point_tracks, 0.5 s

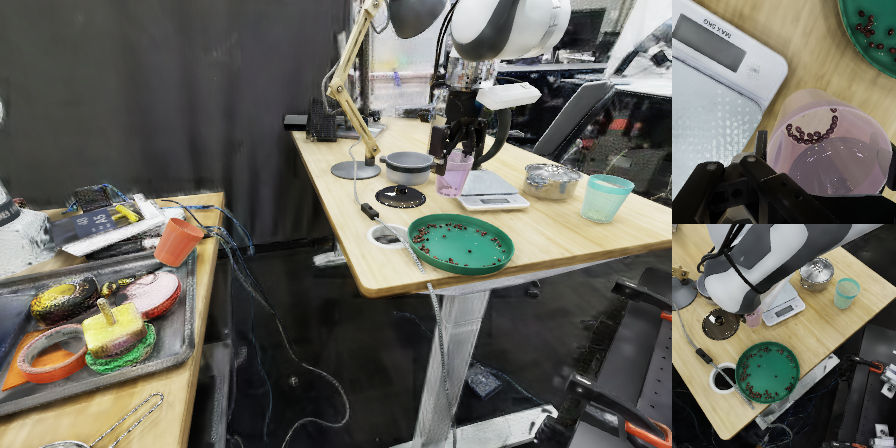R 251 -118 701, -1 86 51, -84 28 -47, 75. Camera 341, -1 -87 -49
0: (463.9, 111.9, 0.640)
1: (466.6, 165.3, 0.723)
2: (437.3, 173.9, 0.678)

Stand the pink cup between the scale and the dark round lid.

0: (456.8, 114.5, 0.650)
1: (456.2, 169.0, 0.722)
2: (439.0, 173.9, 0.697)
